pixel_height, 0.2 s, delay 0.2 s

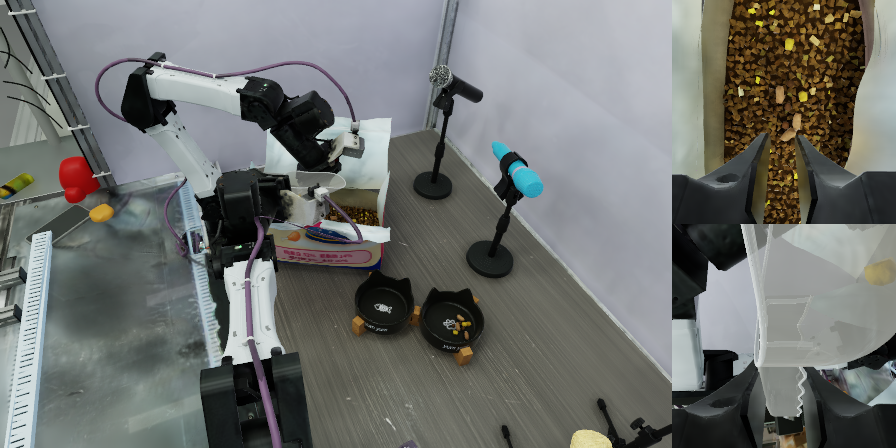R -148 530 629, 15 19 97, 12 97 -20, 26. L -25 659 737, 57 82 -1, -2 0 -100, 17. Camera 843, 0 72 70, 100 0 0

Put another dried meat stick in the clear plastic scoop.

R256180312500500500474 L329200158500493497499
